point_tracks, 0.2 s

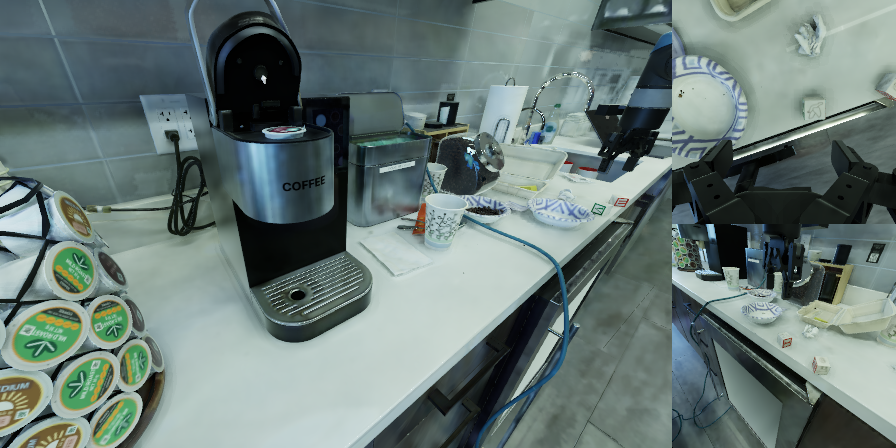R 746 -144 717, 0 88 47, 97 -12 23, 85. Camera 353, 0 -88 -48
0: (639.9, 122.4, 0.660)
1: (600.9, 171.5, 0.705)
2: (629.8, 168.6, 0.729)

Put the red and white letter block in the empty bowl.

0: (639.0, 137.3, 0.701)
1: (603.2, 183.1, 0.744)
2: (628.5, 179.5, 0.772)
